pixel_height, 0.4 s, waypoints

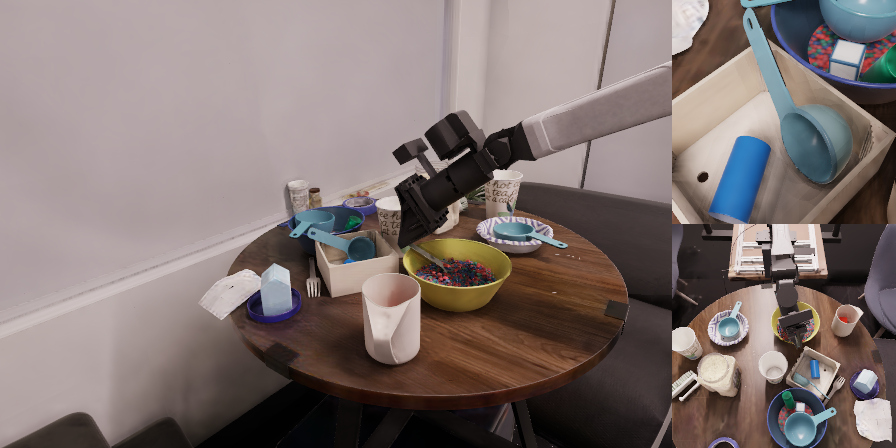R 104 315 658, -72 61 34, 48 8 87, 8. Camera 391, -3 38 93, 100 8 0

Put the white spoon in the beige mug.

R402202165511497520492
